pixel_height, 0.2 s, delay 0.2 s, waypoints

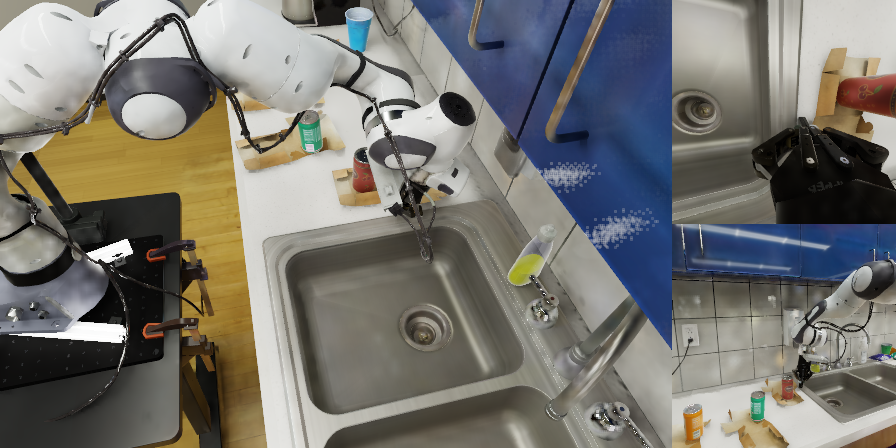R 143 764 688, -16 96 23, -25 -27 93, 0. Camera 789, 0 77 64, 100 0 0

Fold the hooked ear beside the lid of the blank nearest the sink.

R400199029496500498500
